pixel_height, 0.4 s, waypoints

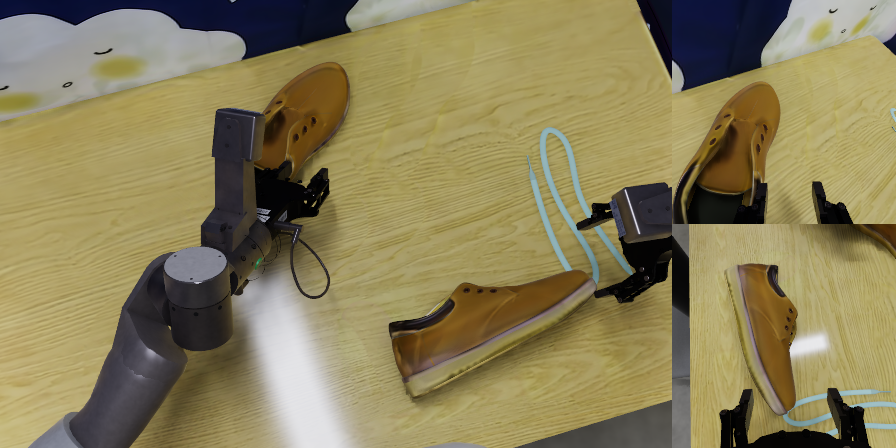R 287 884 237, -56 82 -9, -17 -1 99, 70. L -40 939 354, 39 59 71, 92 -27 -28, 41. Camera 1051, 0 95 30, 100 0 0

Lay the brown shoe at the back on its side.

R615249191499508504501 L289168116501498511501
